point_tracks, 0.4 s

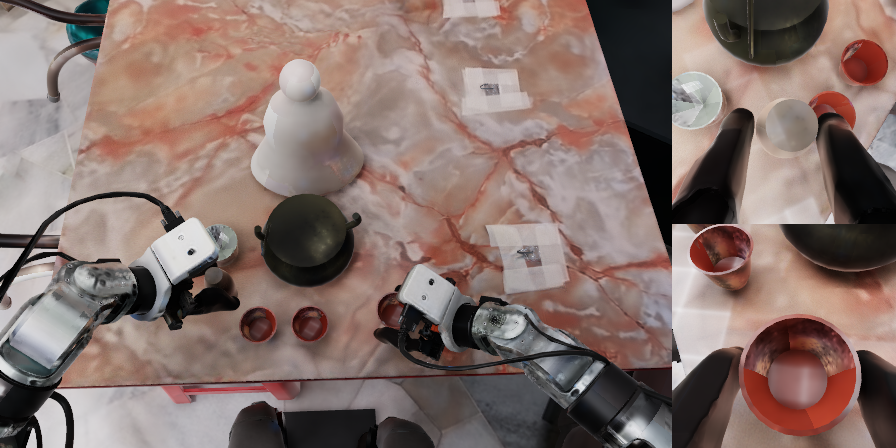R 73 115 685, -68 -4 73, 46 -80 38, 49. L -142 73 637, 49 6 87, 56 75 -36, 35. Camera 1059, 0 -41 -91
0: (472.3, 328.9, 0.597)
1: (381.2, 335.4, 0.672)
2: (403.1, 289.7, 0.698)
10: (138.0, 289.2, 0.533)
11: (229.7, 302.6, 0.627)
12: (207.9, 266.6, 0.647)

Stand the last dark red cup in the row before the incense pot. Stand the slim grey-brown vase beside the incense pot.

0: (450.7, 330.7, 0.599)
1: (364.3, 333.8, 0.675)
2: (379.6, 298.3, 0.695)
10: (147.9, 287.0, 0.533)
11: (235.0, 296.5, 0.629)
12: (221.0, 271.5, 0.643)
